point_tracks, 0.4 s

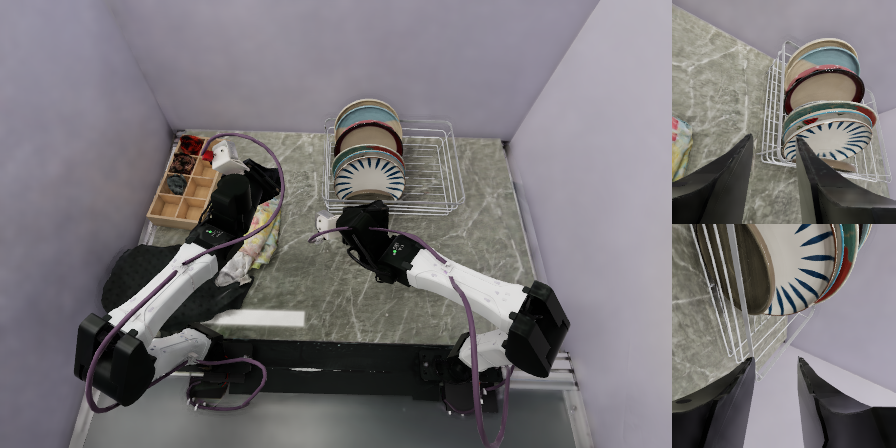R 92 -34 876, -8 -52 85, -2 -85 -52, 35. L -156 -118 859, 12 -75 65, 82 -30 -50, 35. Camera 985, 2 -47 -88
0: (384.5, 237.7, 0.774)
1: (374.2, 219.9, 0.890)
2: (375.1, 199.6, 0.861)
10: (256.0, 210.9, 0.781)
11: (277.9, 168.9, 0.845)
12: (260.7, 177.6, 0.872)

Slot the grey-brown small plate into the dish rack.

0: (385.4, 236.8, 0.769)
1: (374.3, 218.4, 0.885)
2: (375.8, 197.8, 0.855)
10: (256.0, 210.9, 0.781)
11: (278.1, 168.8, 0.845)
12: (260.7, 177.6, 0.873)
